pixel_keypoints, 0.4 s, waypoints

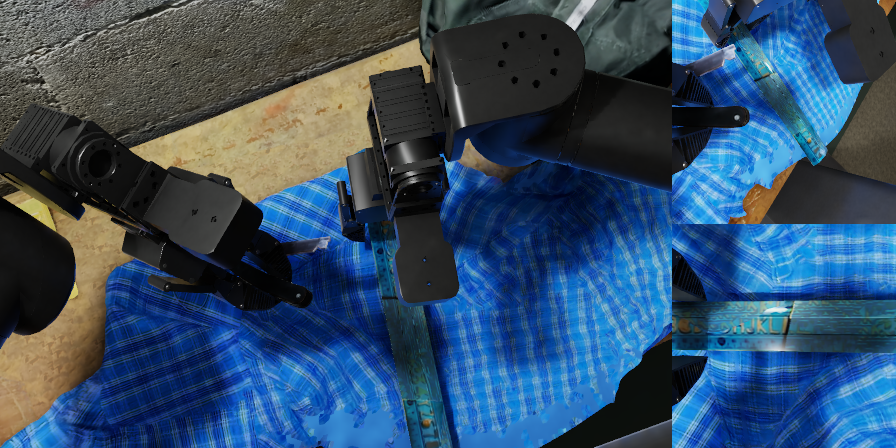R 52 0 863, -1 30 95, -98 16 -6, 45. L -61 54 741, 54 45 72, -47 86 -19, 17. Camera 865, 0 -30 -95

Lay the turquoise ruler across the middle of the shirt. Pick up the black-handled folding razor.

R546442520575488518506510517 L276437441410515418415481414
